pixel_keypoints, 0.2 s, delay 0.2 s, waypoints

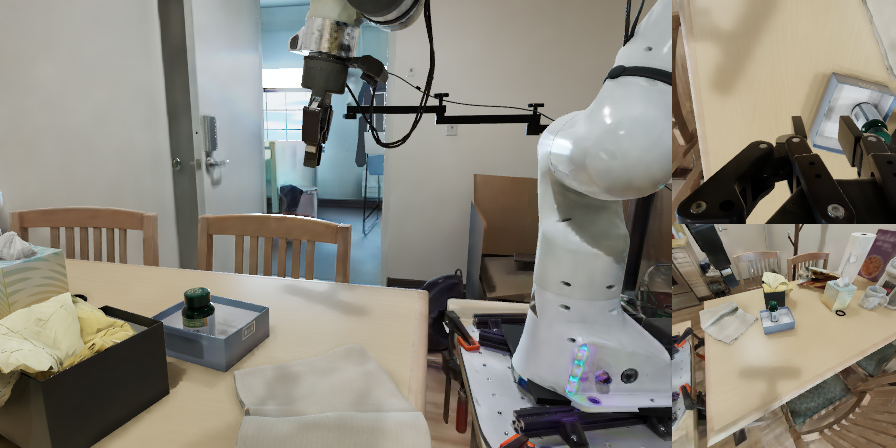R -41 -113 723, -16 95 27, -16 25 -96, 30. Camera 363, 1 -97 -23

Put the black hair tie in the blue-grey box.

R459328525448426519441430527
